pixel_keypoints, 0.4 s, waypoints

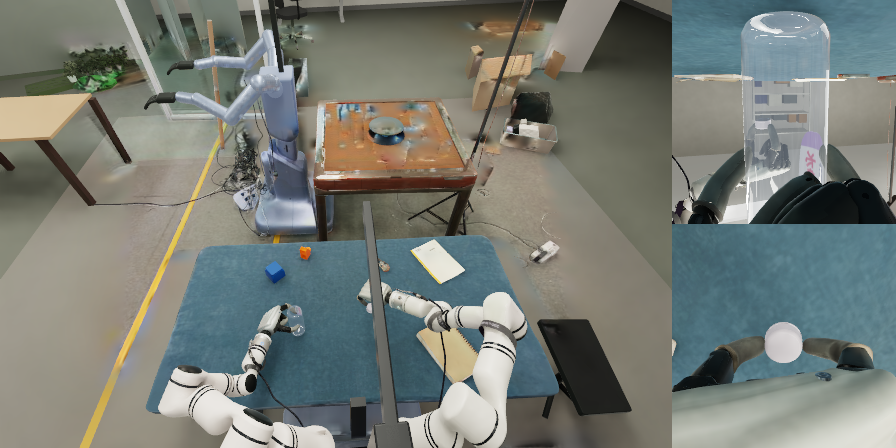R 132 309 1215, 0 69 72, -84 -40 38, 33, tips 5 98 123, -4 129 138, -16 84 83, -30 82 72, -46 85 63. L -150 360 1222, 94 -4 35, -27 -71 65, 50, tips 21 87 129, 36 131 143, 36 81 84, 45 81 68, 59 83 57. Camera 1236, -3 -67 -74

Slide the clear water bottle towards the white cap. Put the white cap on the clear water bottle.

R520577450522606463517604448t500500500i500501500 L460641509491631495492638522t500500500
